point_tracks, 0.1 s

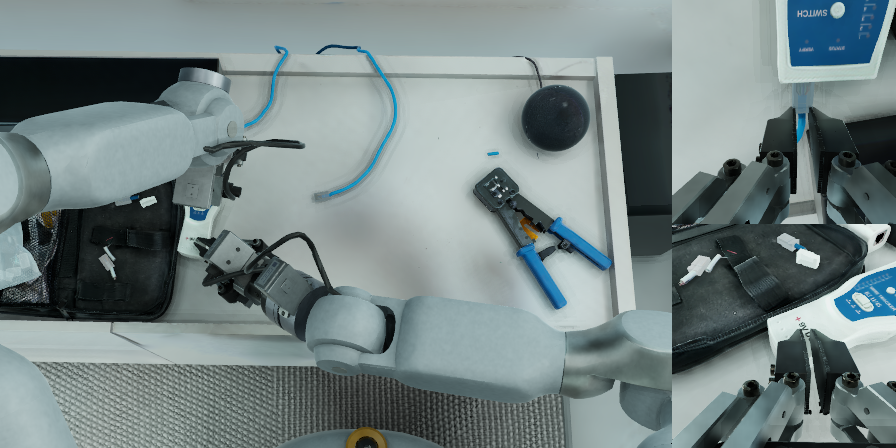R -194 28 1090, -70 -34 63, 58 -78 22, 7. L -173 -101 1130, -7 3 100, -98 -17 -7, 11. Camera 1091, 0 -27 -96
0: (253.0, 275.8, 1.015)
1: (194.2, 251.3, 1.087)
2: (205.9, 236.3, 1.093)
10: (212.2, 144.7, 1.011)
11: (209.0, 153.8, 1.129)
12: (229.7, 157.5, 1.131)

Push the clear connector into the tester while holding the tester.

0: (262.1, 281.4, 1.034)
1: (206.3, 259.1, 1.111)
2: (218.2, 243.7, 1.117)
10: (210.8, 147.4, 1.014)
11: (211.4, 157.5, 1.133)
12: (224.7, 159.9, 1.134)
